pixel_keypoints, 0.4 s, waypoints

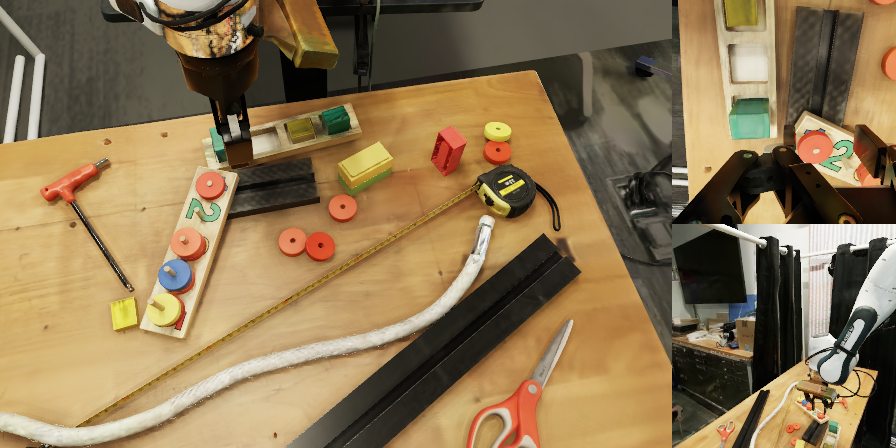R -116 -93 608, -4 48 88, 28 84 -45, 43. Camera 601, 0 -46 -89

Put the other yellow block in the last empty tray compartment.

R237434336285487373293573365
